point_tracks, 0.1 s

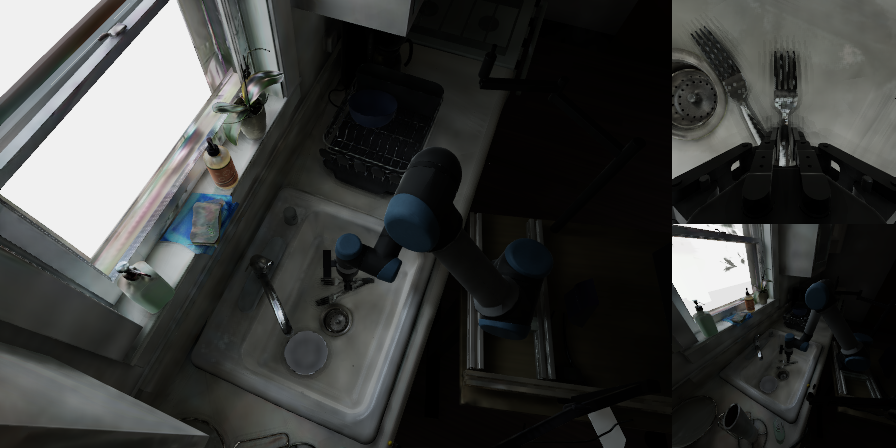R 40 191 1482, 2 45 89, -2 -89 45, 14. Camera 1249, -2 -45 -89
0: (347.8, 266.9, 1.375)
1: (347.6, 284.1, 1.474)
2: (347.3, 274.7, 1.490)

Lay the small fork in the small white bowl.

0: (348.2, 265.3, 1.359)
1: (347.8, 281.5, 1.460)
2: (347.9, 275.9, 1.470)
